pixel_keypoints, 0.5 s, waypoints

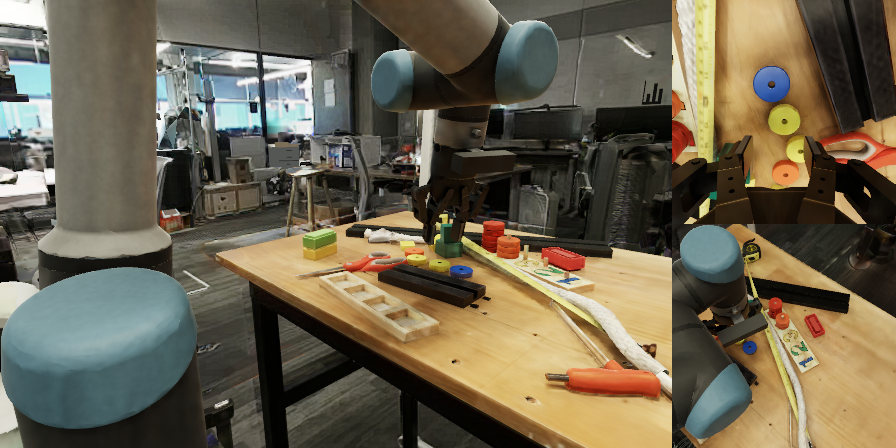R 185 15 693, -4 91 41, -94 10 -31, 45. Camera 244, -3 -97 -23

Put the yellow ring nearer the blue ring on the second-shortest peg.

R614452510620545512585553510
